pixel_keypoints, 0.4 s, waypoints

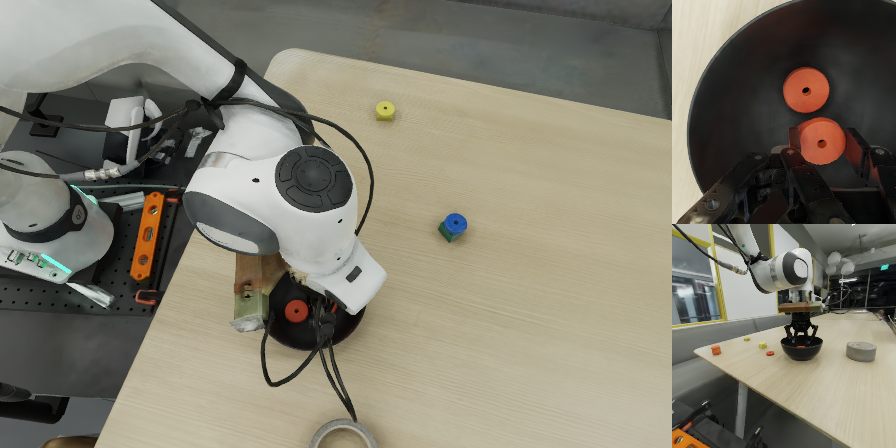R -28 115 721, -3 46 88, -6 -88 46, 36. Camera 731, 0 -46 -89

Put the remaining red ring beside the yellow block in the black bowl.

R488573505490623517489605494
